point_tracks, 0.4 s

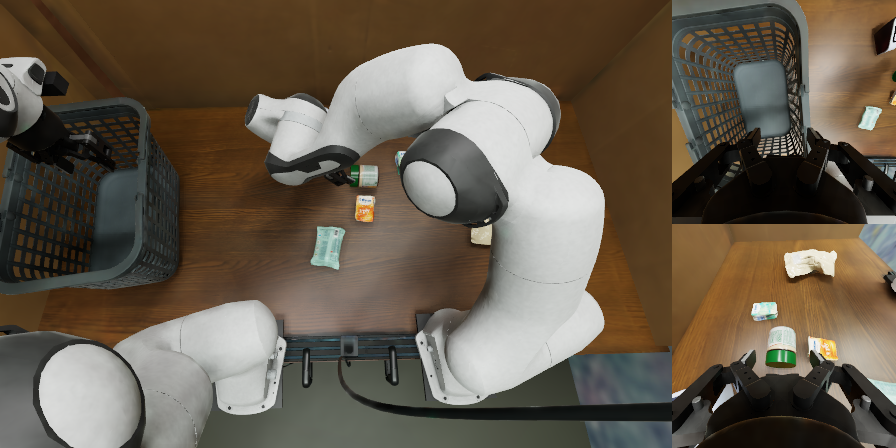R 43 -163 911, 68 24 70, 0 95 -33, 85. L -478 -111 625, 0 34 94, 100 -4 1, 72. Camera 907, 0 -33 -94
0: (321.2, 149.3, 0.827)
1: (350.9, 150.0, 0.928)
2: (351.7, 183.1, 0.894)
10: (34.0, 128.0, 0.512)
11: (112.6, 165.6, 0.625)
12: (64.8, 167.4, 0.624)

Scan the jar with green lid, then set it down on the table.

0: (316.6, 147.2, 0.845)
1: (347.7, 149.9, 0.944)
2: (346.1, 182.2, 0.908)
10: (34.2, 128.1, 0.512)
11: (112.6, 165.7, 0.625)
12: (64.9, 167.5, 0.624)
